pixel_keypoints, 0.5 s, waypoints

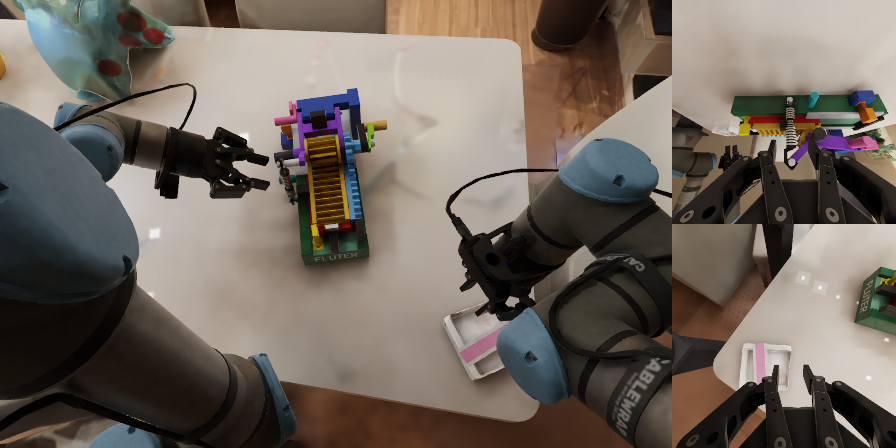R 223 118 663, -19 55 81, -41 -79 44, 40. L -135 -95 771, 86 16 49, -10 -88 47, 51. Camera 758, -8 -46 -88

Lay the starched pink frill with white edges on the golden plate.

R705616489680681499657636495 L362400500428399502428450498
